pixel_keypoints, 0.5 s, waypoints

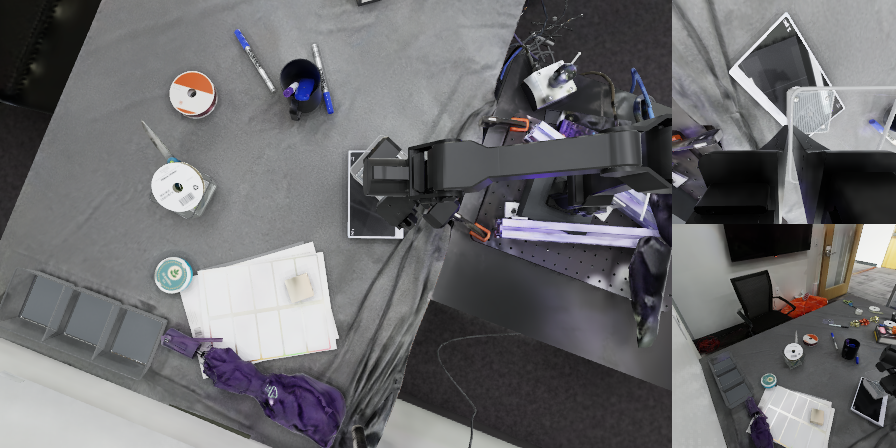R 129 -75 758, -10 -3 99, -75 -66 -9, 0. Camera 855, 0 -6 -100

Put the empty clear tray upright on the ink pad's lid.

R577469531562475526557468527
